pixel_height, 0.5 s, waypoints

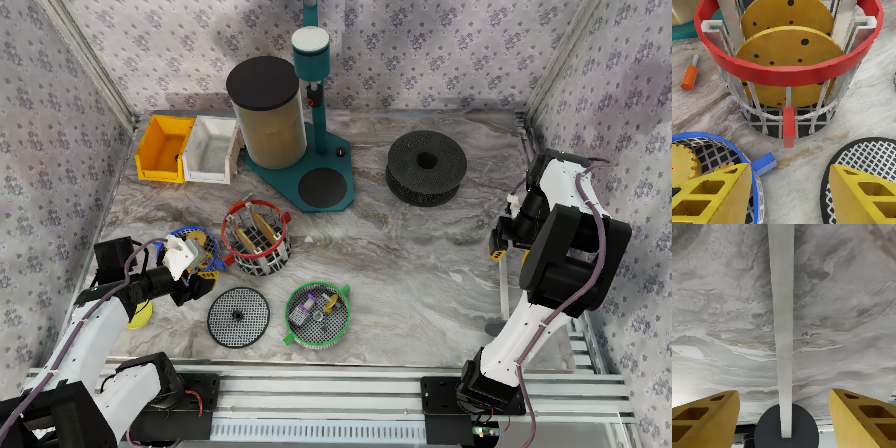R 370 803 350, -6 95 -31, 98 0 -21, 51. L -289 786 327, 61 59 53, 65 0 -76, 43. Camera 877, -1 88 48, 100 2 0

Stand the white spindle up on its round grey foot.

R512264078493500502501 L207267091499500500501
